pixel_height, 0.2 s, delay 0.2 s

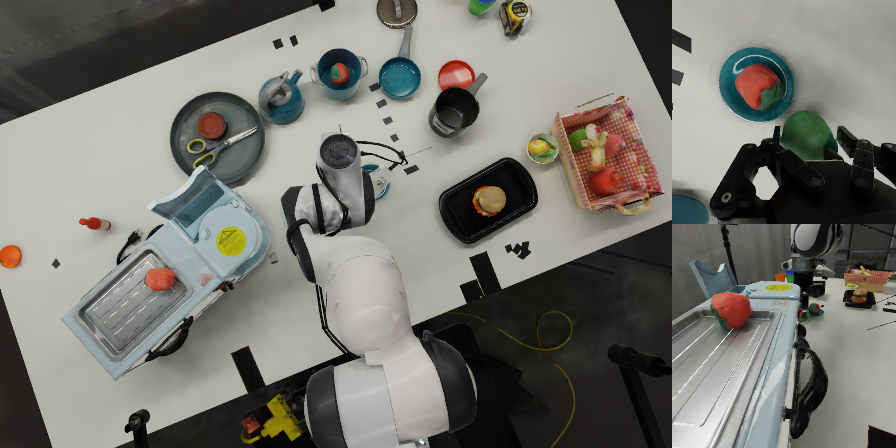R 7 1106 191, 1 100 -2, -63 -1 -77, 76. Camera 1141, 0 100 9, 100 0 0

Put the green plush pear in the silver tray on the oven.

R338185034502499501439
